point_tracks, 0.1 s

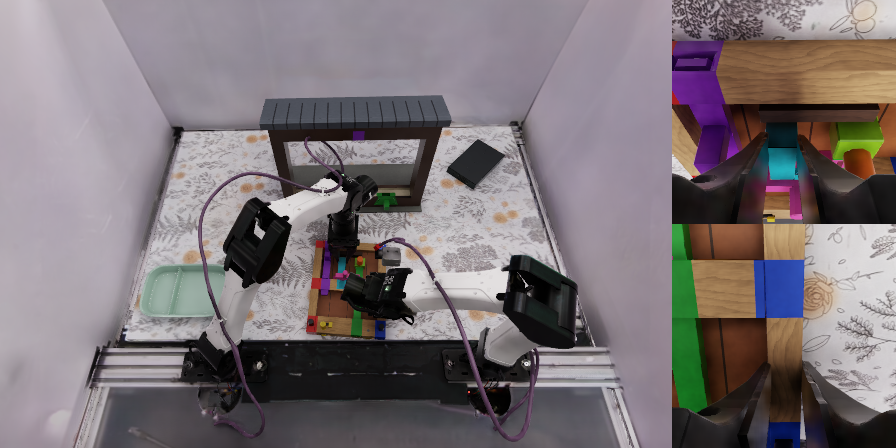R 113 200 950, 6 3 100, 100 5 -6, 20. L 17 86 1017, 2 55 84, 100 6 -7, 20. Camera 949, -2 -51 -86
0: (385.1, 314.9, 0.830)
1: (373.8, 304.5, 0.951)
2: (390.0, 305.5, 0.949)
10: (342.1, 232.3, 0.917)
11: (350.0, 256.9, 1.016)
12: (335.1, 256.0, 1.018)

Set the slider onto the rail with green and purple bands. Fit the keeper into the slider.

0: (386.8, 317.1, 0.835)
1: (380.4, 308.0, 0.956)
2: (388.5, 308.4, 0.954)
10: (341.9, 233.2, 0.915)
11: (346.2, 257.5, 1.015)
12: (338.6, 257.1, 1.016)
